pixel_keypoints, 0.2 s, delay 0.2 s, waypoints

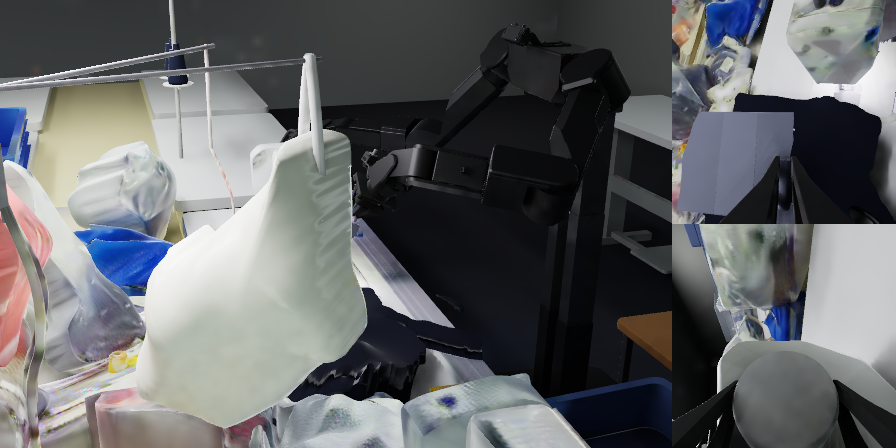R -157 -199 2532, -80 48 -35, 34 85 40, 72. L 33 -22 1829, -60 55 58, 78 28 55, 9. Camera 859, 0 -94 -34

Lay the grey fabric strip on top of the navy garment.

R482385503446384502450421499 L538457485502505479496500481
